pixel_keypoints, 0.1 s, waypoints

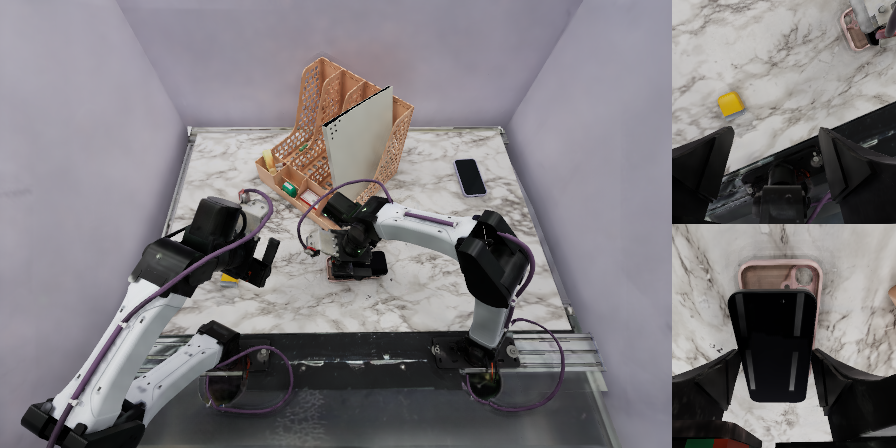R 51 107 864, -26 53 81, -9 -85 52, 72. L -189 83 707, 23 -3 97, 91 37 -21, 85. Camera 851, 0 -49 -87

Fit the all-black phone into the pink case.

R530529512516573525514548499 L383571500436572500394542501
